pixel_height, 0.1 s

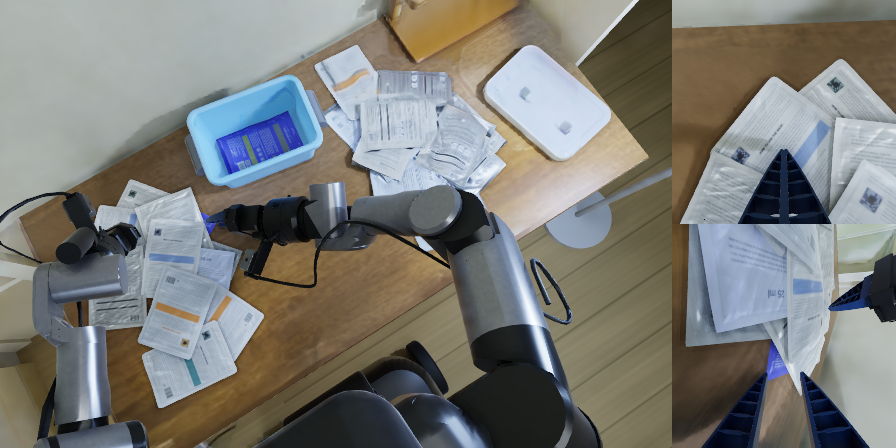R -250 979 218, -86 51 6, -51 -86 4, 31. L -458 980 185, -25 87 43, 86 0 51, 0. Camera 1009, 0 98 21, 100 0 0

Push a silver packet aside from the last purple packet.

R218221030500500500501 L118237027500500500500
